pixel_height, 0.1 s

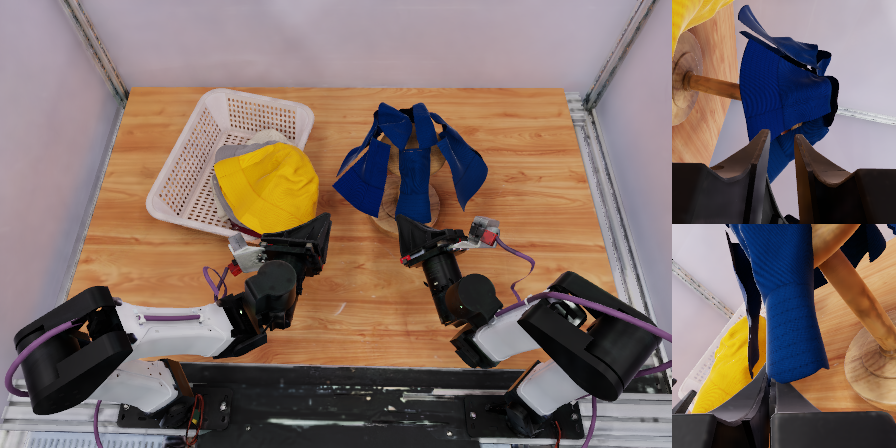R 103 785 456, -26 -19 95, 68 66 32, 2. L -43 774 445, 20 10 97, -13 -98 13, 19. Camera 962, -2 87 50, 100 2 0

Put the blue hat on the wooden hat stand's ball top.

R402226157495493494498 L322223188500500500501
